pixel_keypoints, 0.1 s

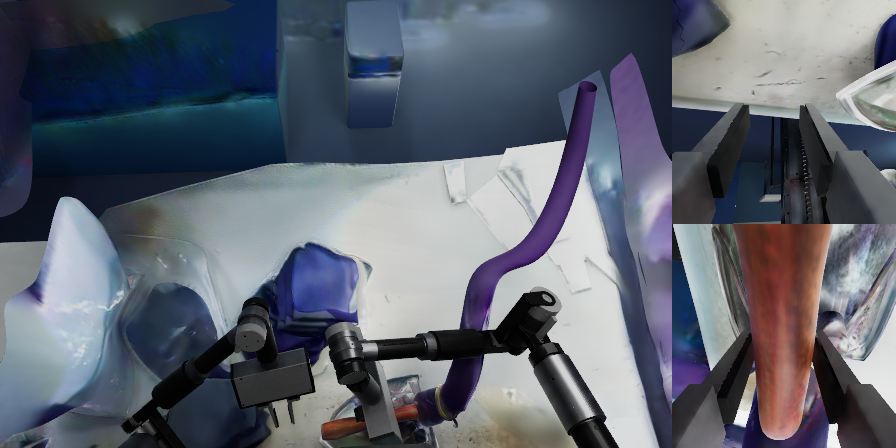R 111 391 1135, 29 52 80, -20 -79 58, 30. L -108 408 1169, 13 85 50, 98 -20 9, 26. Camera 1337, -1 -44 -90

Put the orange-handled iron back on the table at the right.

R548755503561789510558774494 L438730500458787500440794500
